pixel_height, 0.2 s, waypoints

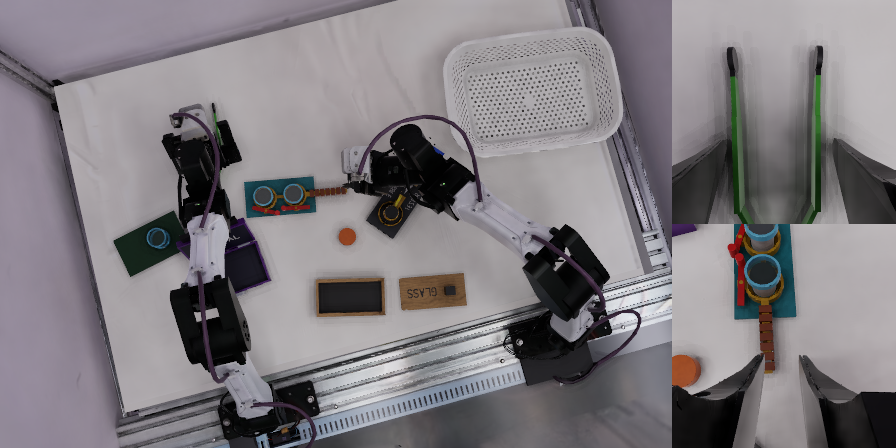R 22 1220 199, -89 45 1, -2 -5 100, 21. L -269 1299 289, -20 58 79, 97 -1 25, 79. Camera 1322, 0 100 9, 100 0 0

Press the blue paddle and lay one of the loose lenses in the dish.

R372170107495510470492 L206140023500500500501
